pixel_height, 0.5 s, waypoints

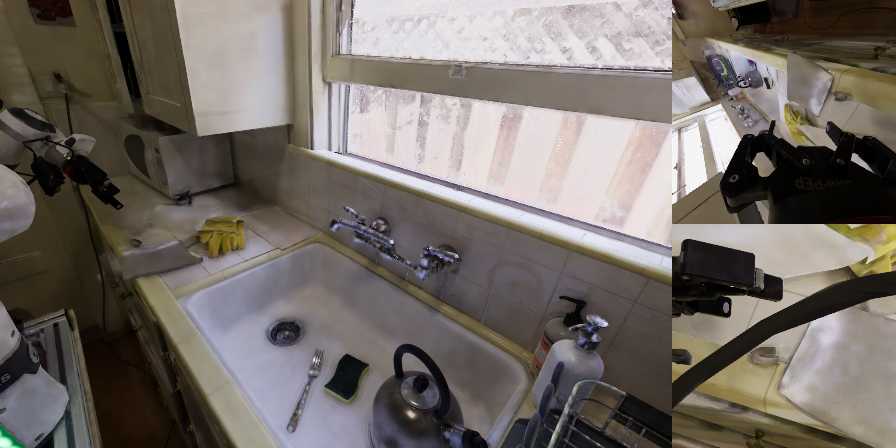R -626 398 872, 77 58 -27, -40 76 51, 82. Camera 559, 1 47 88, 100 -2 0

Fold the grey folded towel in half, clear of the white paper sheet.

R111204164504502507501
